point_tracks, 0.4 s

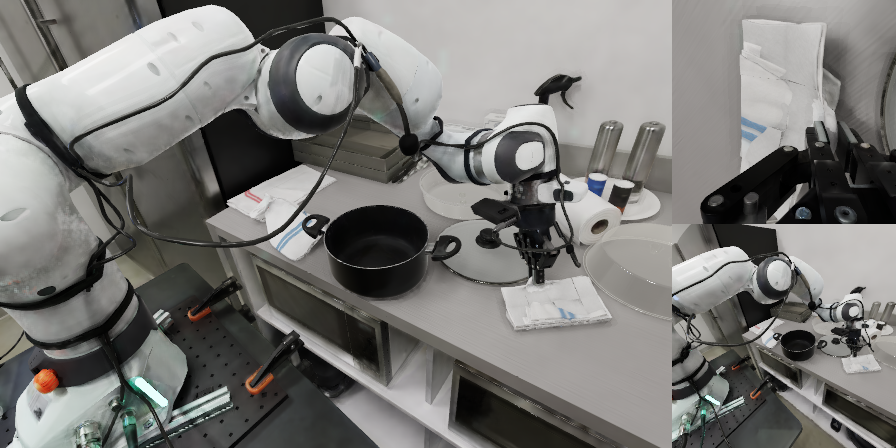R 413 111 750, 17 96 24, -3 -24 97, 9. Camera 609, -12 -82 -56
0: (534.1, 222.0, 0.721)
1: (540.4, 280.4, 0.736)
2: (532.4, 275.0, 0.764)

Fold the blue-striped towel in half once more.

0: (535.5, 221.2, 0.720)
1: (542.5, 279.3, 0.735)
2: (537.1, 275.9, 0.755)
